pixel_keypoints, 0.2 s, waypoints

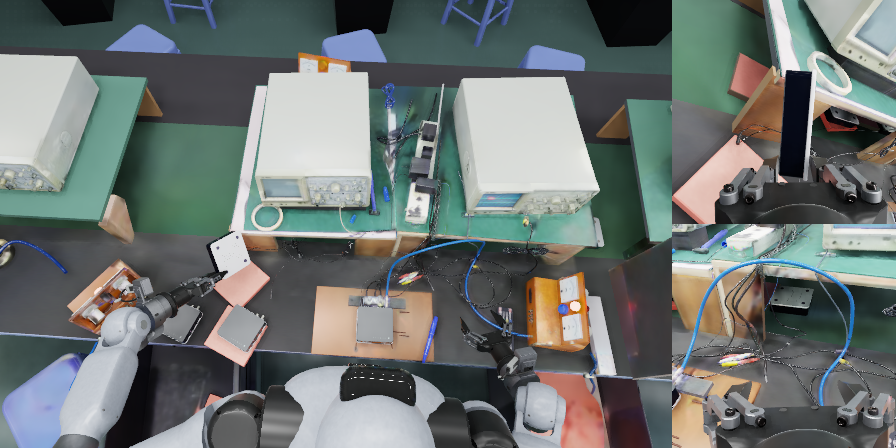R 390 253 1147, -17 -50 85, 98 -19 9, 90. L -332 141 1187, 55 -35 76, 79 -9 -61, 32. Camera 1307, 0 -42 -91

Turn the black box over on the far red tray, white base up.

L353602499389572507385573491
